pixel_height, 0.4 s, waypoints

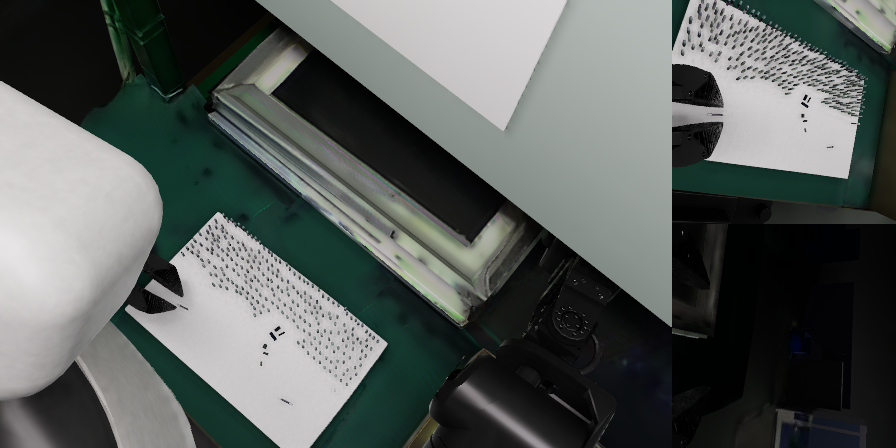R 331 699 321, 53 25 81, 84 -3 -54, 92. L -226 921 232, 55 80 -25, -43 0 -90, 14. Camera 975, 0 94 35, 100 0 0

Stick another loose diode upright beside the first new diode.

L177304025500501500501
